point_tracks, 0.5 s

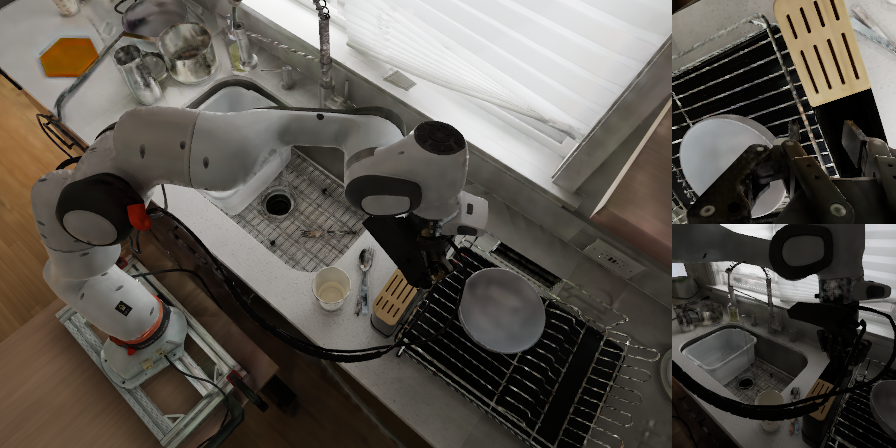R 176 88 847, 11 60 79, -49 -66 57, 37. Camera 1042, 0 -45 -89
0: (429.2, 232.9, 0.752)
1: (434.6, 279.4, 0.831)
2: (417.0, 258.4, 0.863)

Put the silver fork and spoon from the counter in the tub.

0: (408.3, 221.8, 0.760)
1: (406.5, 268.5, 0.843)
2: (402.8, 243.6, 0.875)
